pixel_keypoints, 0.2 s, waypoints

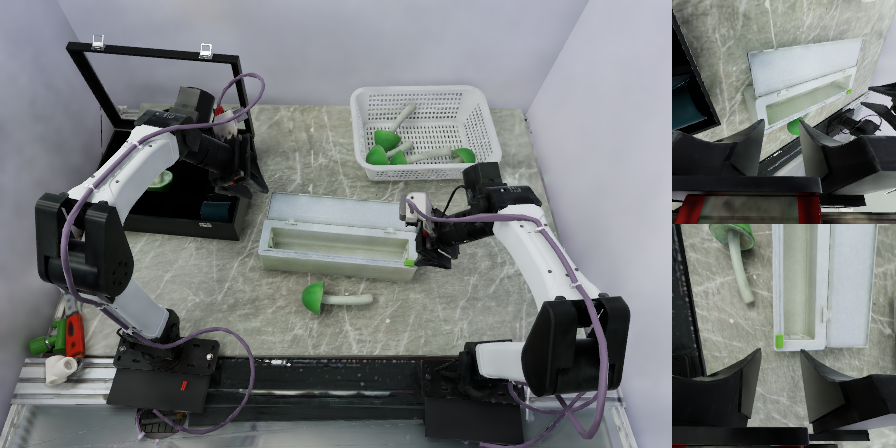R 165 53 893, -70 27 66, 9 -88 46, 48. L -167 -73 916, 57 21 80, 82 -20 -53, 44. Camera 939, 2 -50 -87

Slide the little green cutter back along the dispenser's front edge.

R634521514580566511580514511 L385422514445451494422466502
